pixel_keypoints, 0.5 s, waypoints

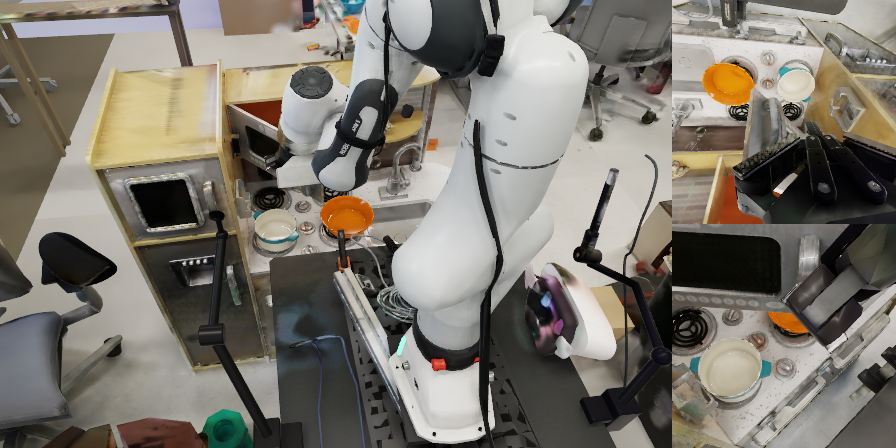R -102 -112 1089, -18 35 92, -96 15 -25, 1. Camera 1169, 0 -67 -74

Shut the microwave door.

R462388515464426514452427513
